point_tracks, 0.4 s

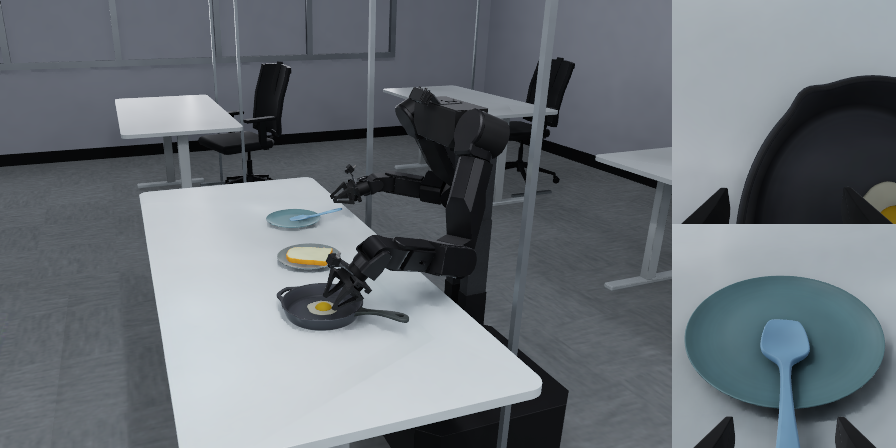R -5 -99 2345, -93 36 -10, -24 -37 90, 44. L -10 191 1544, -67 73 13, -43 -53 73, 49. Camera 796, 0 -94 -34
0: (363.8, 187.1, 2.357)
1: (336.7, 200.9, 2.316)
2: (332.8, 195.4, 2.374)
10: (364.0, 265.3, 1.528)
11: (326.1, 291.5, 1.569)
12: (337.8, 308.5, 1.519)

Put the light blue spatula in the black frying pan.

0: (363.8, 187.1, 2.357)
1: (336.8, 201.0, 2.316)
2: (332.7, 195.4, 2.374)
10: (363.4, 266.5, 1.523)
11: (325.8, 293.1, 1.565)
12: (338.0, 310.4, 1.514)
